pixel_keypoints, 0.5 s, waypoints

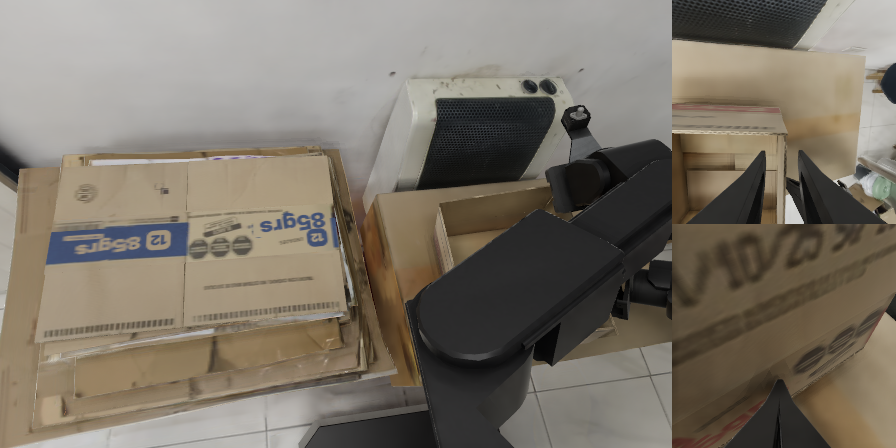R 419 93 679, -74 -7 67, 43 -81 39, 0. L 364 -52 598, 18 6 98, 96 -21 -16, 25. Camera 733, 11 -39 -92

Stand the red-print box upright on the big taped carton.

R812598540729585536731572536 L762447442745459448708460455
